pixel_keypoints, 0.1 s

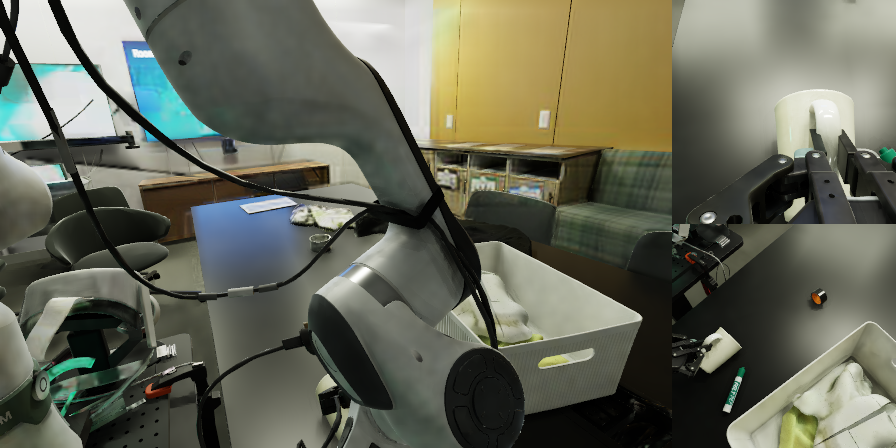R 22 262 526, -23 41 88, 94 -15 32, 14. Camera 508, -6 -95 -30

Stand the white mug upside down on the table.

R524680562502718532514712523
